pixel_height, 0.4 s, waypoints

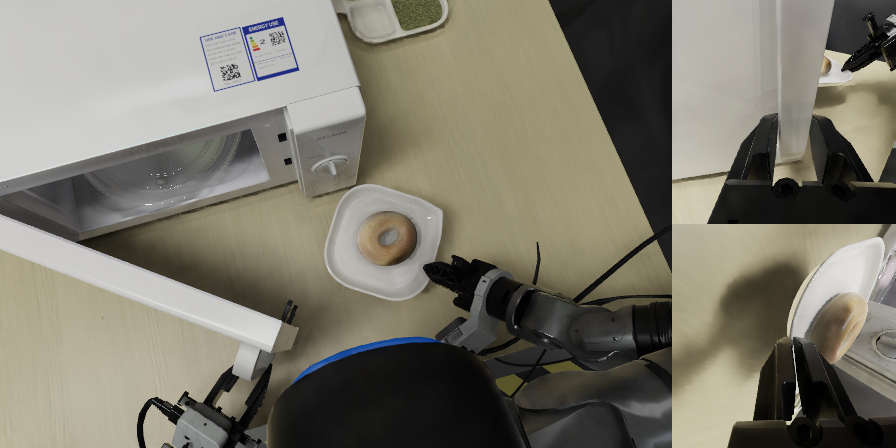R 126 638 100, -60 69 41, -66 -71 22, 3. L -93 596 -21, 51 17 84, 85 0 -52, 23. Camera 708, 0 97 25, 100 0 0

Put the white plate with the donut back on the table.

R449275059497514498497 L266345112500499500477
